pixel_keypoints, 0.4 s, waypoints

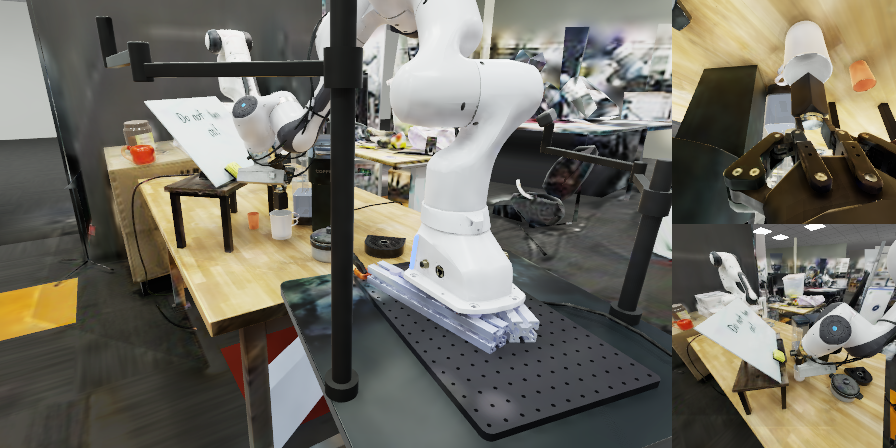R -180 -119 1274, 13 50 86, -98 -6 18, 28. Camera 482, 0 -94 -33

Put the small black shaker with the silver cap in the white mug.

R435432511447466512442465508
